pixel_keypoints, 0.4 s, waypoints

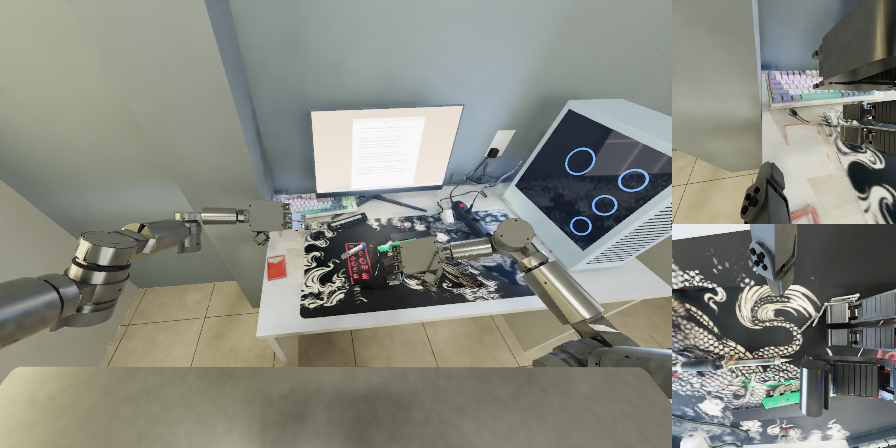R 245 172 748, 27 62 74, 78 31 -54, 58, tips -60 -58 142, -73 -123 140, -51 -144 139, -6 -90 64. L -203 17 824, -23 34 91, 82 -43 37, 94, tips -60 62 142, -80 167 130, -58 193 128, -11 105 32. Base. Camera 686, 1 -69 -72

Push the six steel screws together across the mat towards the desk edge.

R573552496562572500588589493t500500500i500501500m500500500r500500500 L444489500459496502429519498t500501500i500500500m500500500r500500500 B500500500
